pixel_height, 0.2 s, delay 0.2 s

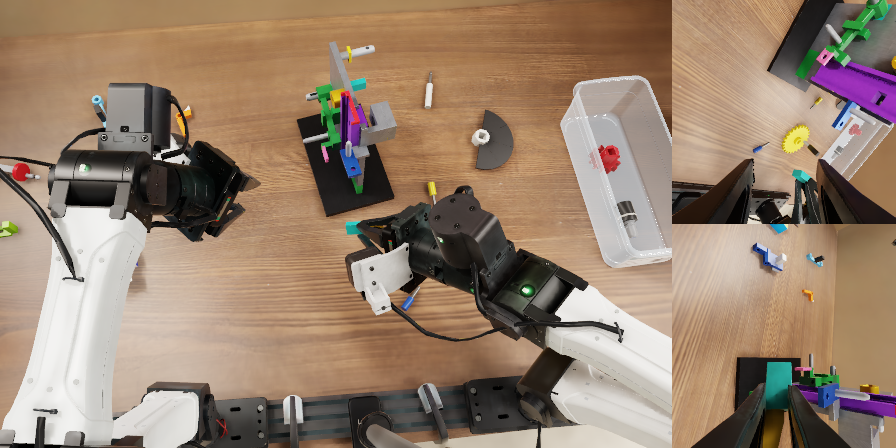R 37 699 269, -71 52 48, -17 -78 60, 15. L -122 645 298, 46 83 33, 50 -55 67, 39. Camera 891, -1 93 37, 100 1 0

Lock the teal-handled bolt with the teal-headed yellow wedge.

R367244199514481502485 L268196244466488481499
